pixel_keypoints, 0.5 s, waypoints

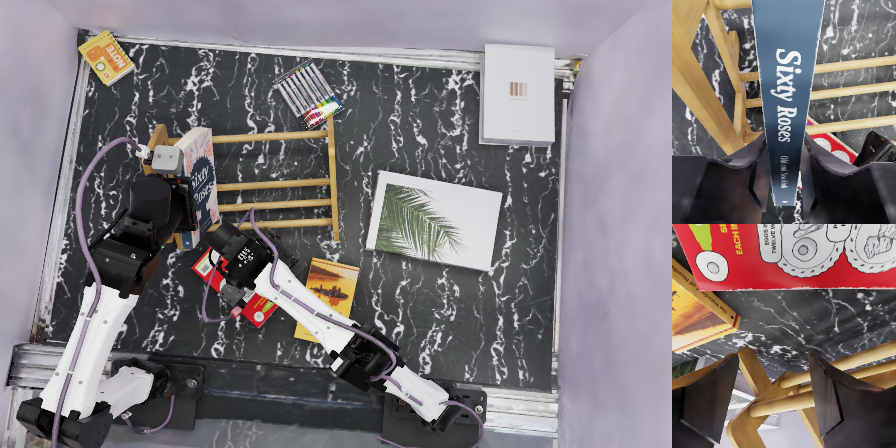R -104 59 1161, 7 7 99, -74 -67 10, 61. L -277 -43 1029, 11 -55 83, 99 7 -9, 22. Camera 1231, 0 -13 -99

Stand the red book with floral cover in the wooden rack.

R440540500466563500436522500 L330511508348447500337448496
